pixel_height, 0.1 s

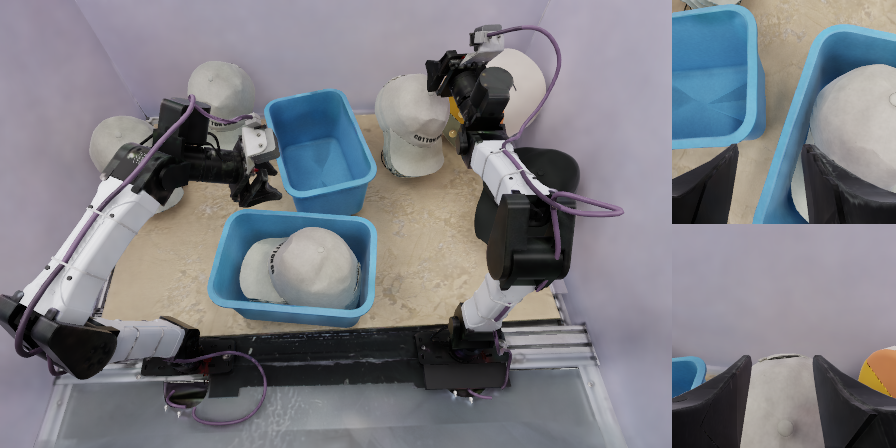R 222 536 716, -24 -15 96, 96 13 26, 46. L -122 576 421, 82 51 26, 22 14 -97, 46. Camera 893, -1 87 50, 100 1 0

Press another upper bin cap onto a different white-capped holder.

R441062357500500500500 L284199312494513502501
